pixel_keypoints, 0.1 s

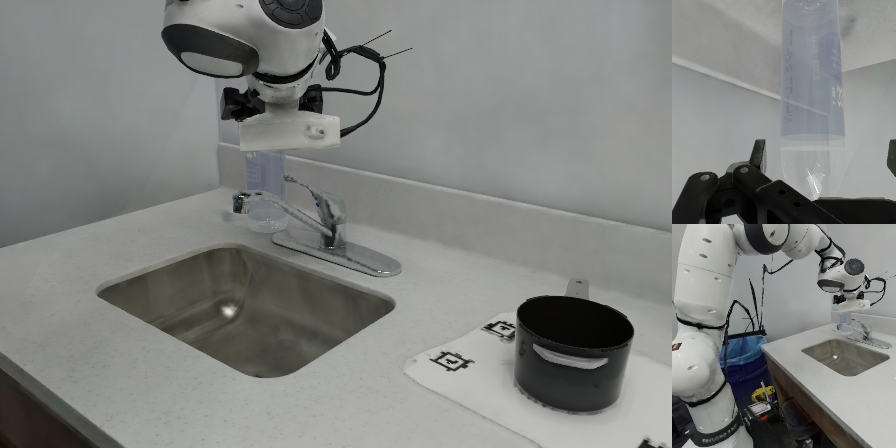R -105 -161 968, -17 22 96, -98 8 -19, 87. Camera 530, 0 -94 -33

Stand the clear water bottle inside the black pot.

R447290511472330512403334508
